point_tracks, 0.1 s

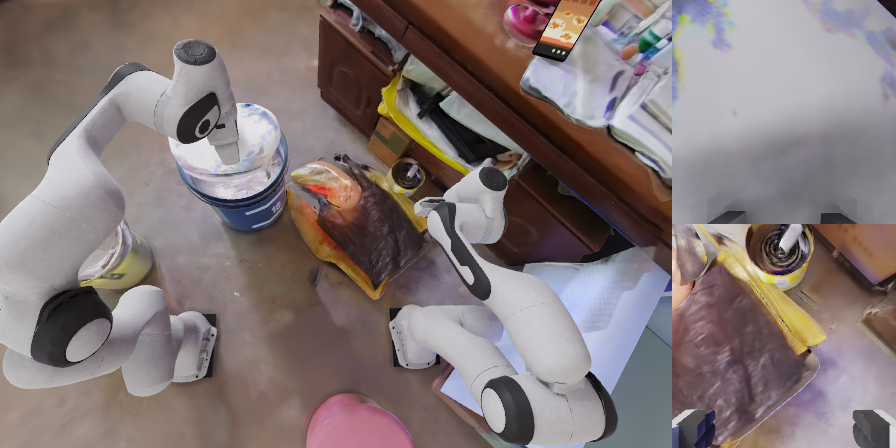R 327 -29 1011, -12 27 95, 99 2 12, 78. L -280 -221 831, -12 29 95, 29 93 -24, 9. Camera 1200, 12 -28 -95
0: (459.0, 202.0, 0.897)
1: (425.4, 214.5, 1.005)
2: (455.1, 215.2, 1.017)
10: (216.7, 109.3, 0.717)
11: (228.5, 143.1, 0.828)
12: (226.1, 133.6, 0.835)

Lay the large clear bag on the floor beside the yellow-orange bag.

10: (221.2, 120.3, 0.713)
11: (232.3, 151.9, 0.824)
12: (230.4, 144.1, 0.829)
